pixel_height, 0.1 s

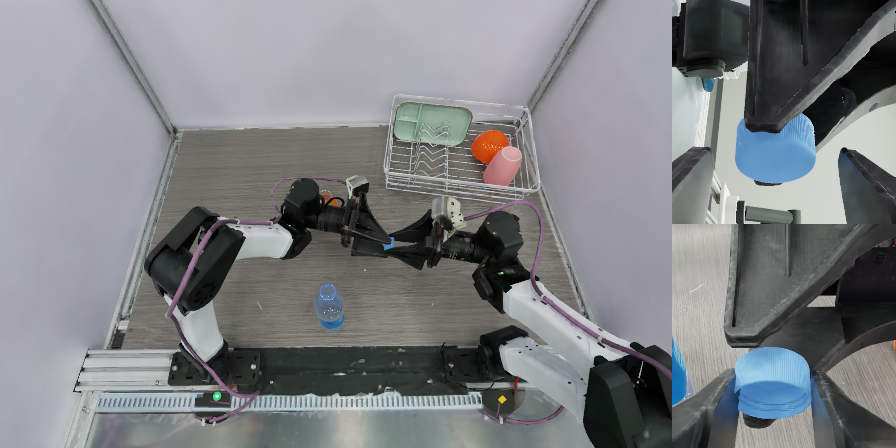R 100 641 323, -98 0 20, 20 2 98, 31. L 84 646 328, 98 1 -20, 1 -100 1, 54. Camera 852, -2 87 50, 100 2 0

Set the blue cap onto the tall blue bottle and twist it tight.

R393244211500500500489 L386241206499499500499
